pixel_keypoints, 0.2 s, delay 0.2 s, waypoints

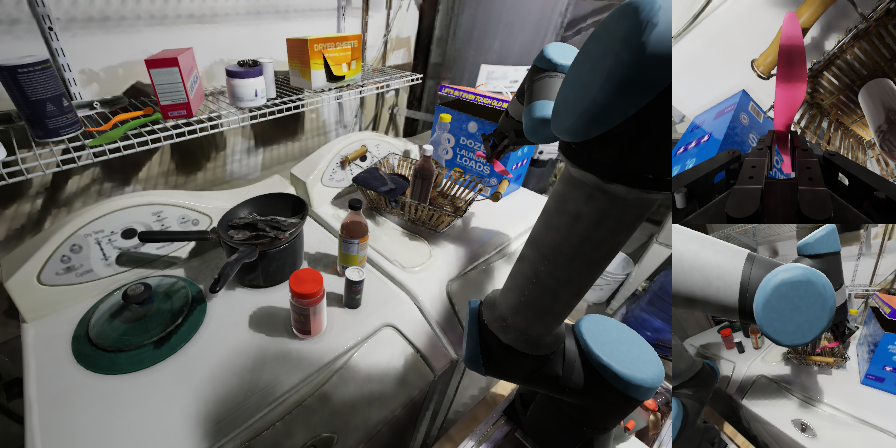R 424 -182 899, -1 47 88, -100 7 -5, 14. Camera 561, 2 -81 -59

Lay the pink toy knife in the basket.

R619404573616446559608446565
